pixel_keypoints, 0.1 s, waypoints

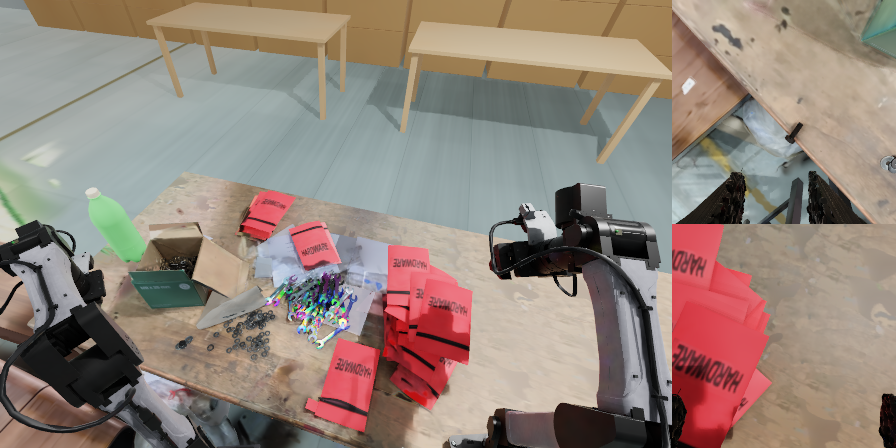R 374 85 679, -4 25 97, 100 -3 5, 94. L -568 190 751, -22 60 77, 87 -23 44, 33. Camera 867, 0 -70 -71

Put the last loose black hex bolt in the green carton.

R717547500651562500704559500 L237617537276646530247652540
